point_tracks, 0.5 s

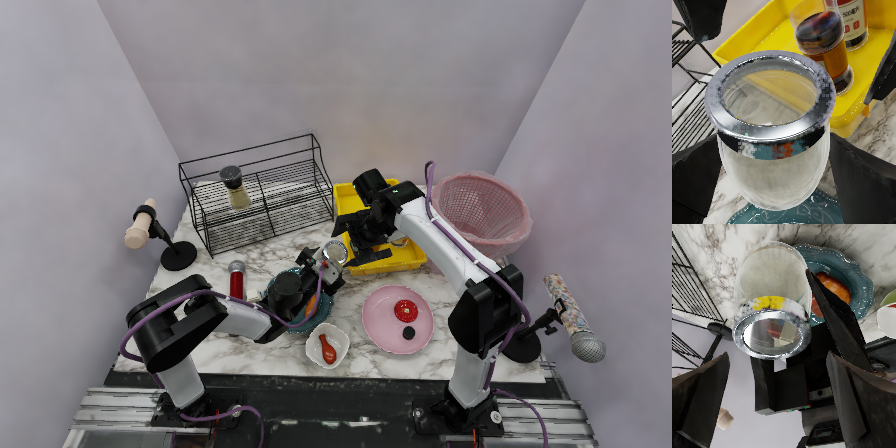R 19 64 776, -32 44 84, 35 88 -33, 81. L -20 100 841, 57 -61 54, 75 66 -4, 82. Camera 846, 0 -63 -78
0: (361.9, 228.8, 0.676)
1: (336.7, 231.3, 0.793)
2: (350.7, 267.2, 0.760)
10: (301.3, 291.9, 0.776)
11: (342.6, 272.4, 0.839)
12: (315.1, 247.8, 0.843)

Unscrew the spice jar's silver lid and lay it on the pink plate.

0: (354.2, 231.7, 0.695)
1: (330.7, 233.6, 0.813)
2: (344.2, 268.8, 0.780)
10: (301.4, 291.8, 0.777)
11: (337.0, 267.4, 0.842)
12: (320.4, 252.6, 0.844)
